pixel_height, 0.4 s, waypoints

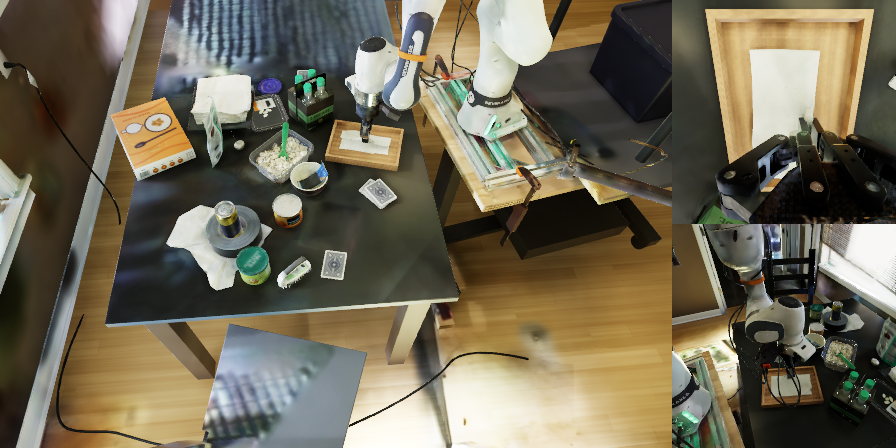R 98 1059 1035, 0 100 -1, -20 -1 -98, 9. Camera 1121, 0 83 55, 100 0 0

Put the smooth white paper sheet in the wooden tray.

R364145034500500499491
